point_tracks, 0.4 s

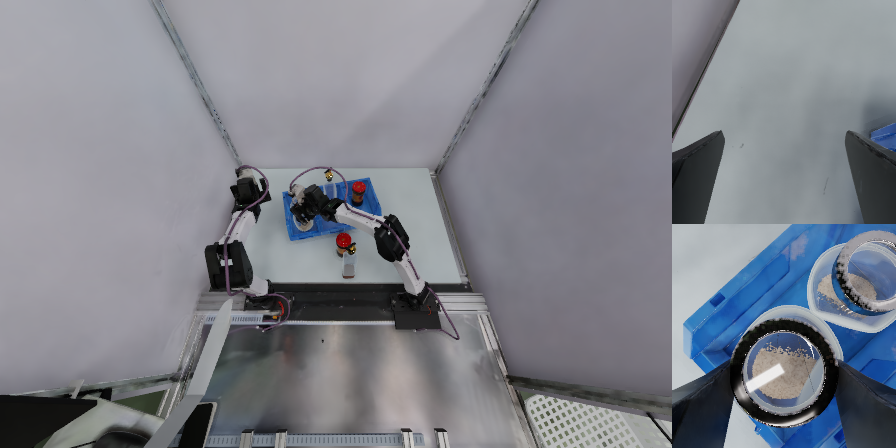R -155 -48 1009, -69 -4 72, 50 -74 44, 69. L -370 -130 996, -31 -47 83, 94 -29 18, 87. Camera 977, 0 -52 -86
0: (318.8, 213.9, 0.922)
1: (296.6, 220.7, 0.989)
2: (307.7, 206.8, 1.028)
10: (254.5, 206.1, 0.897)
11: (266.2, 192.3, 1.006)
12: (242.5, 198.6, 0.986)

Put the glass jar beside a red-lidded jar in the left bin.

0: (318.8, 214.8, 0.943)
1: (298.9, 217.6, 1.016)
2: (304.6, 210.2, 1.037)
10: (254.6, 206.1, 0.897)
11: (266.3, 192.2, 1.006)
12: (242.5, 198.6, 0.986)
